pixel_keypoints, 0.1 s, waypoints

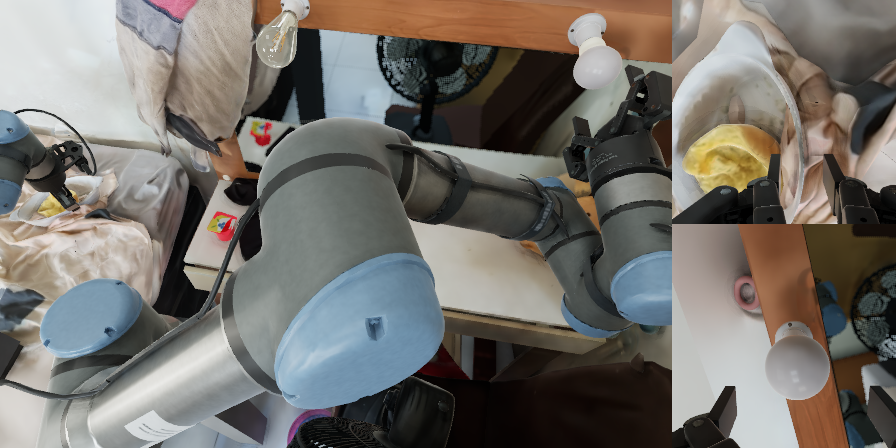R 377 -181 545, 19 -83 52, -22 48 85, 87. L -699 -57 1023, -16 42 89, 66 72 -22, 31. Camera 913, -1 -57 -82

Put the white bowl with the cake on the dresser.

R783403500802259496737349503 L219438518245481517236465515
